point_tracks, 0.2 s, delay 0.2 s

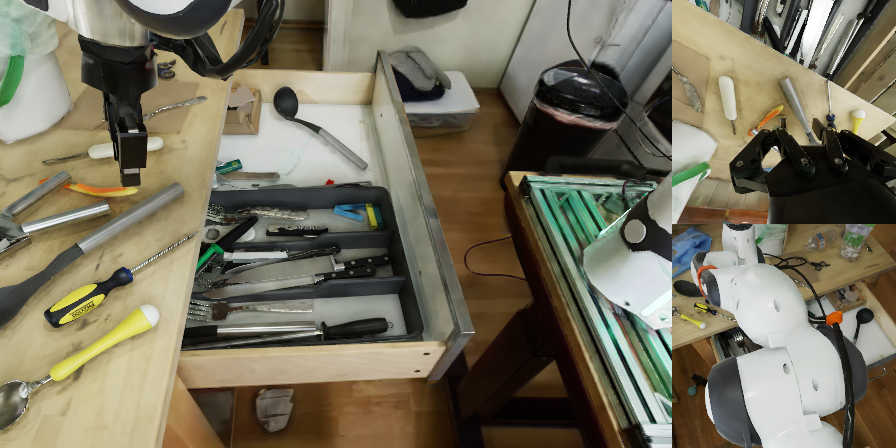R -266 -74 510, -28 72 64, 48 68 -55, 47. Camera 666, 6 -65 -76
0: (121.1, 76.1, 0.434)
1: (122.0, 150.8, 0.529)
2: (132.1, 182.3, 0.492)

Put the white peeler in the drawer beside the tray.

0: (130.2, 59.5, 0.470)
1: (124.5, 126.7, 0.566)
2: (128.5, 157.5, 0.528)
